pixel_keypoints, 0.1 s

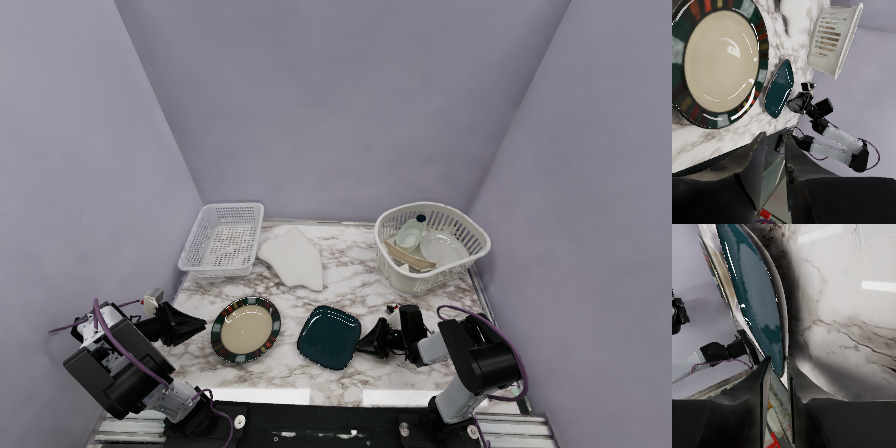R 74 379 854, -81 11 57, 45 75 49, 16. L -377 274 753, 63 -10 77, 35 -85 -40, 19. Camera 902, 2 -71 -71

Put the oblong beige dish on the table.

R574681449533668450538678454 L315676500366641502364653498
